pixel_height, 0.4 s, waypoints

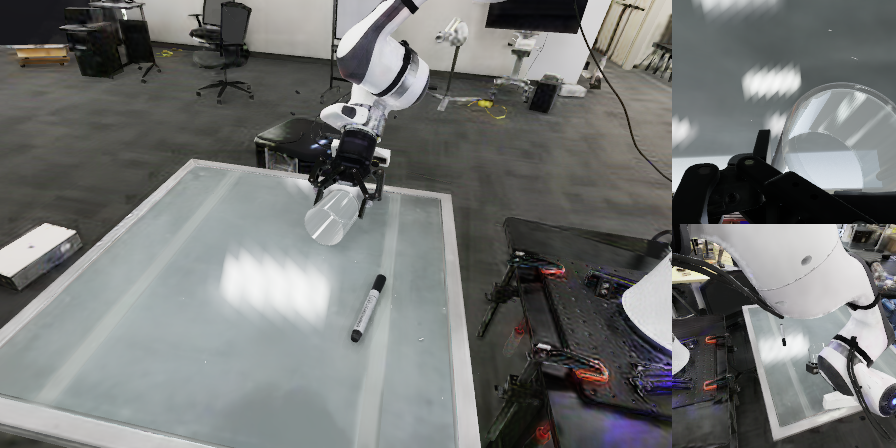R 25 426 612, -24 70 -67, 94 0 -34, 88. Camera 458, 3 59 80, 100 -5 0

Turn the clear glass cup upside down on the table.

R338214033500500500496
